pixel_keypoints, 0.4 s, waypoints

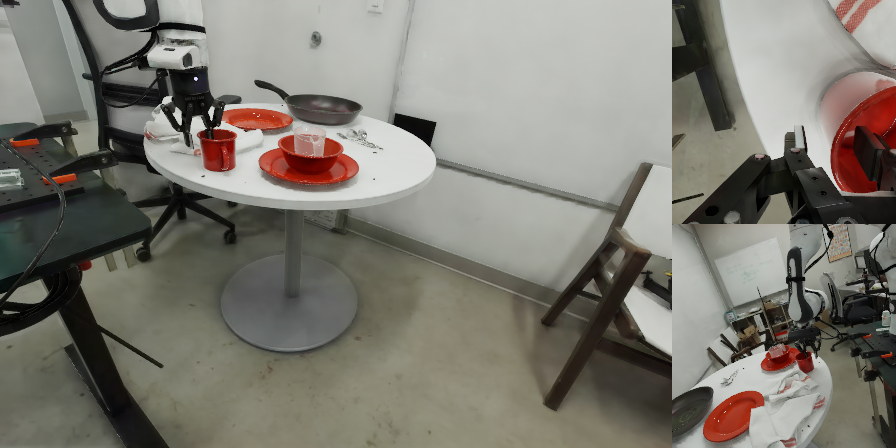R -318 -191 769, -8 83 55, 77 -30 56, 39. Camera 341, 11 -85 -52

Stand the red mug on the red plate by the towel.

R357297500350381497378375503
